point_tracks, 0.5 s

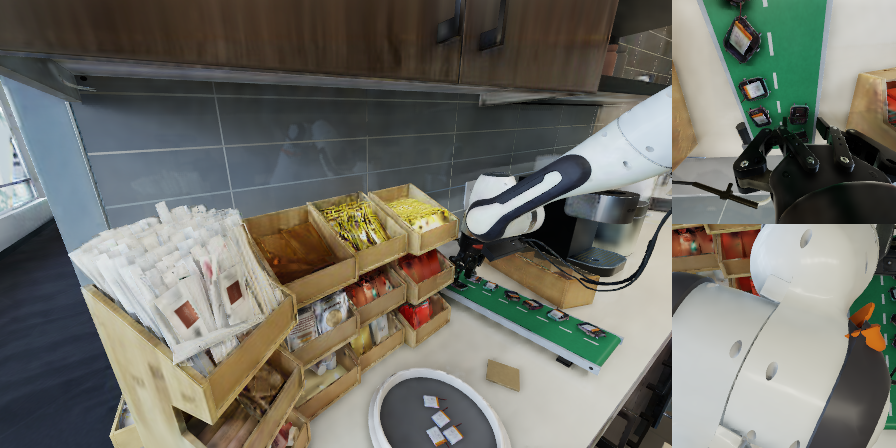R 399 171 857, -4 87 48, -90 18 -40, 56. Camera 528, -4 -95 -32
0: (471.8, 246.3, 0.798)
1: (469.4, 274.6, 0.872)
2: (452.6, 280.8, 0.841)

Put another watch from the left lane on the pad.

0: (471.2, 251.8, 0.807)
1: (468.6, 279.3, 0.881)
2: (451.9, 285.6, 0.850)
